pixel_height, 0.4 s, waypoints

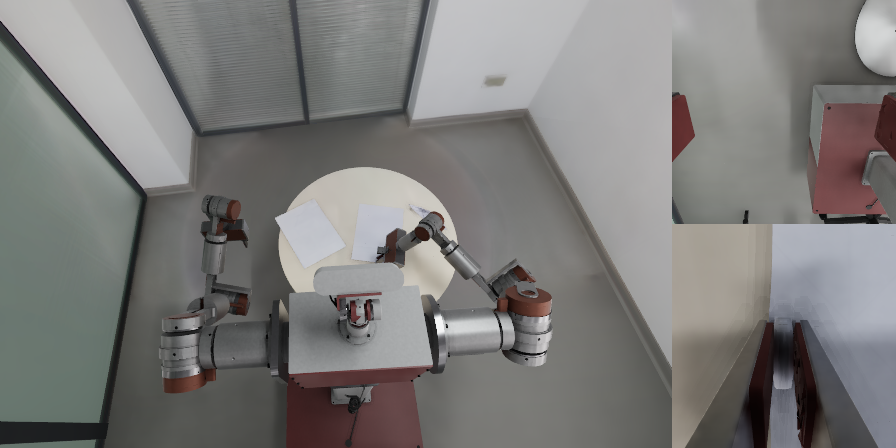R 157 1343 604, -42 90 7, 15 0 99, 8. L -425 1232 622, 0 100 1, 100 0 6, 84. Camera 1375, -2 87 50, 100 2 0

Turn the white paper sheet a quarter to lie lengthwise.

R381260028500492500492 L234245142
